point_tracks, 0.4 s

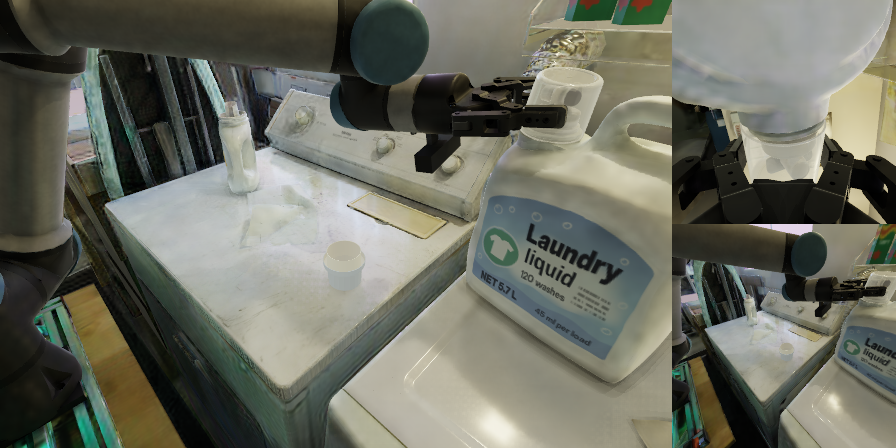R 239 -128 378, 75 21 -62, 62 -54 56, 60. Camera 421, -4 -84 -54
0: (452.0, 104.6, 0.453)
1: (548.9, 118.6, 0.356)
2: (568.8, 92.1, 0.401)

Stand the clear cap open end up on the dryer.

0: (455.0, 61.8, 0.417)
1: (569.9, 58.6, 0.332)
2: (579.3, 46.6, 0.354)
